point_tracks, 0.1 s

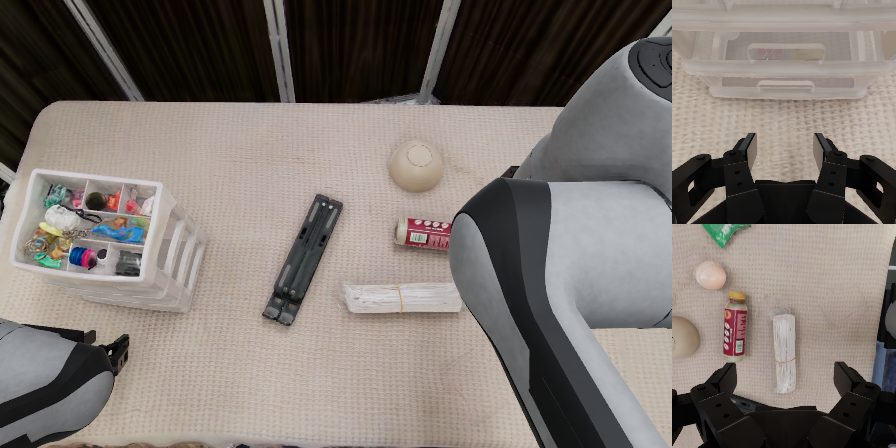R 210 32 558, 1 37 93, -1 93 -37, 85. L -397 201 757, 6 -15 99, 99 11 -4, 50. Camera 839, -1 -37 -93
0: (541.3, 211.9, 0.447)
1: (496.4, 211.6, 0.577)
2: (507.4, 290.2, 0.538)
10: (58.2, 374.9, 0.639)
11: (125.4, 343.1, 0.756)
12: (85.6, 338.4, 0.759)

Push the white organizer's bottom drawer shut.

10: (58.5, 374.2, 0.641)
11: (125.3, 343.0, 0.758)
12: (85.7, 338.4, 0.761)
